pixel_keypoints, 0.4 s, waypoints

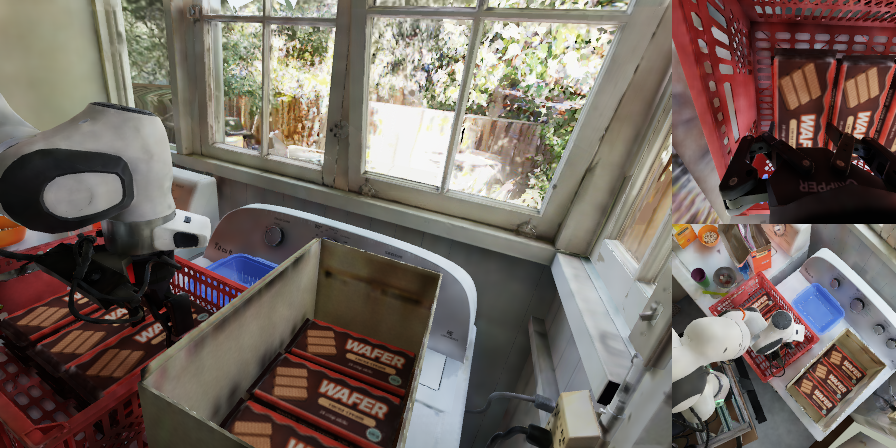R -285 179 522, -10 92 39, -87 -27 42, 88. Camera 482, 11 -92 -38

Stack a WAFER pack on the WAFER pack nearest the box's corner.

R316577508345694510304653504
